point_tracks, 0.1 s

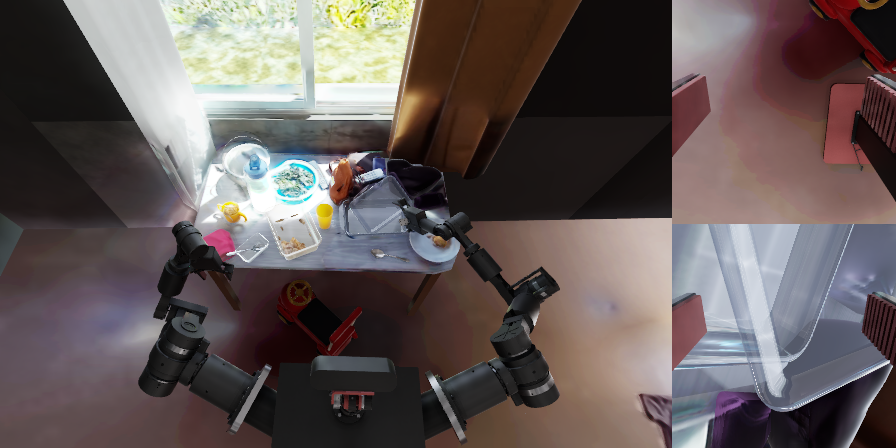R 274 -57 1584, -30 -25 92, -36 -87 -35, 86. L -438 199 1318, -1 51 86, 100 2 0, 86. Camera 1381, 2 -53 -85
0: (410.9, 217.4, 1.473)
1: (401.0, 221.6, 1.602)
2: (394.0, 200.7, 1.565)
10: (208.2, 264.4, 1.215)
11: (232.1, 278.1, 1.318)
12: (203.6, 277.5, 1.318)

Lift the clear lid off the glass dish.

0: (409.0, 216.1, 1.483)
1: (400.0, 220.0, 1.612)
2: (392.0, 199.7, 1.575)
10: (208.2, 264.4, 1.215)
11: (232.2, 278.0, 1.318)
12: (203.7, 277.4, 1.318)
